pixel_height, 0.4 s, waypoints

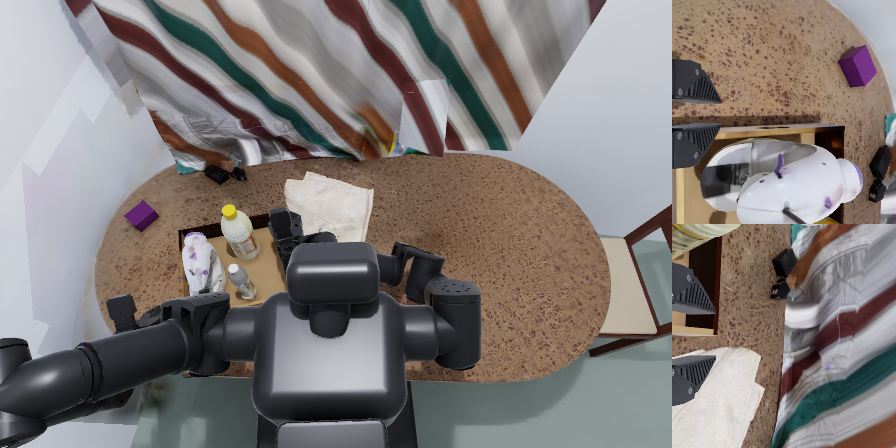R -164 1053 577, -24 55 80, 96 0 28, 40. L -471 1056 297, -11 79 60, 98 -1 21, 20. Camera 1206, -1 88 47, 100 1 0

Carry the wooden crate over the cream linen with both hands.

R284219151500500500499 L162312149499499501501
